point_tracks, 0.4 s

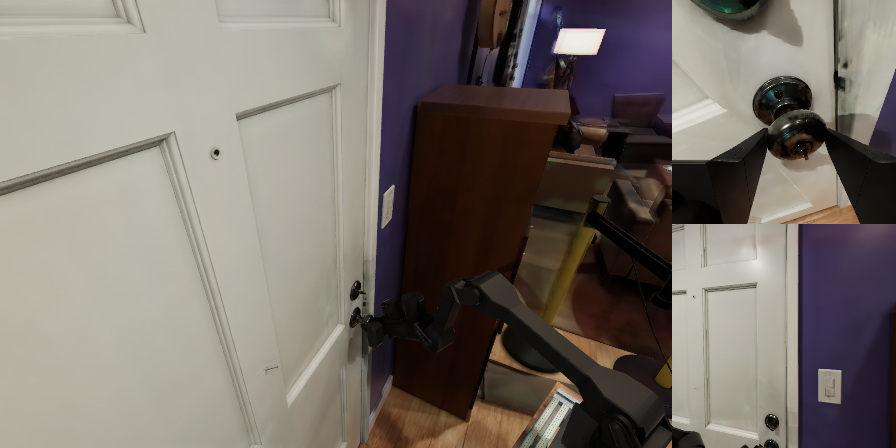R 103 309 1024, -74 9 66, 65 -12 75, 50. Camera 612, -3 -86 -52
0: (403.0, 327.9, 0.945)
1: (362.5, 327.2, 0.998)
2: (375.5, 319.5, 1.050)

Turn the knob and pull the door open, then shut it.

0: (402.9, 328.1, 0.944)
1: (363.1, 326.8, 1.001)
2: (374.6, 320.0, 1.047)
